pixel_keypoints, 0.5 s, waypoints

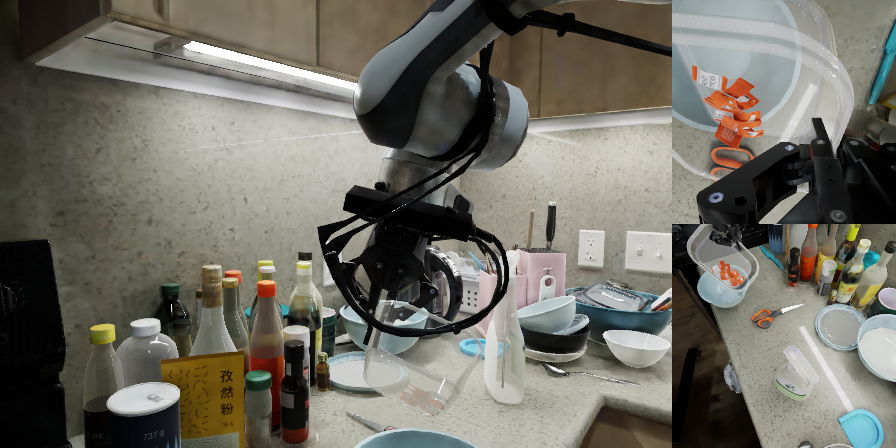R 47 141 570, -24 97 5, -95 -24 20, 7. Camera 409, 0 -100 -9

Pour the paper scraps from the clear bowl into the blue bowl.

R552538460539690433524682441
